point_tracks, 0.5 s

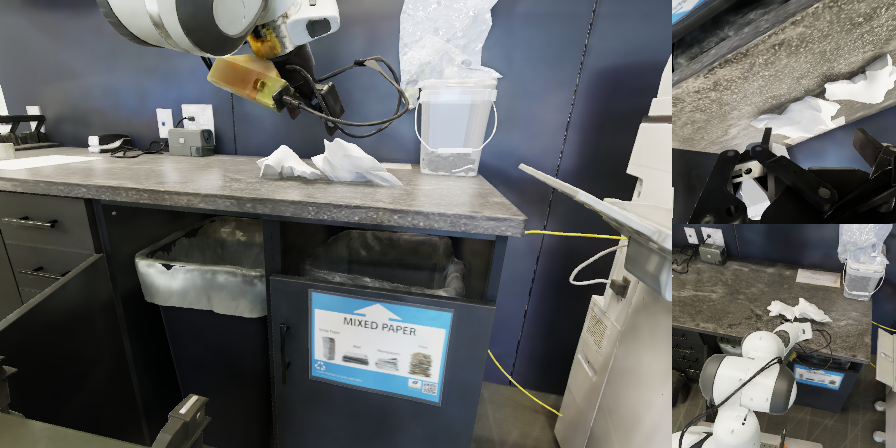R -40 -184 608, 24 45 86, -77 -46 45, 88. Camera 151, 2 -95 -31
0: (291.5, 68.4, 0.504)
1: (337.2, 134.0, 0.584)
2: (293.4, 115.0, 0.632)

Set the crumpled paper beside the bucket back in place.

0: (340.2, 72.7, 0.581)
1: (335.5, 144.8, 0.654)
2: (343.1, 108.9, 0.711)
